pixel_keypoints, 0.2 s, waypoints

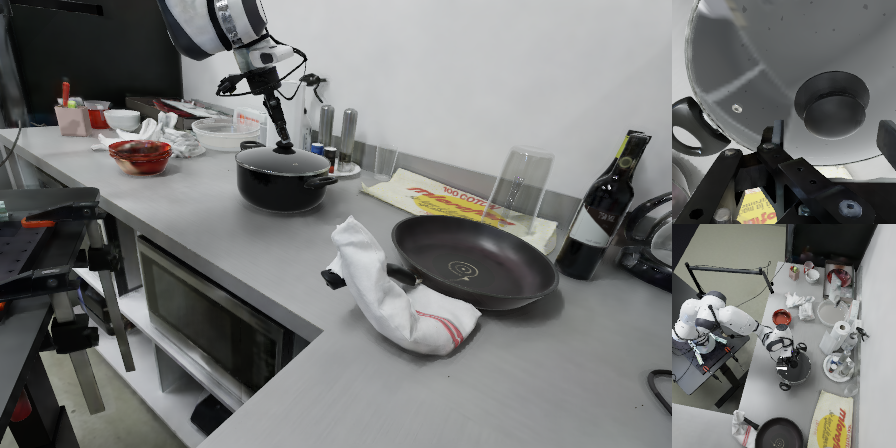R -132 -222 859, 26 83 49, -27 -43 86, 70. Camera 360, 12 -89 -43

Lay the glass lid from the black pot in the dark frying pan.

R433306509452383508446369514
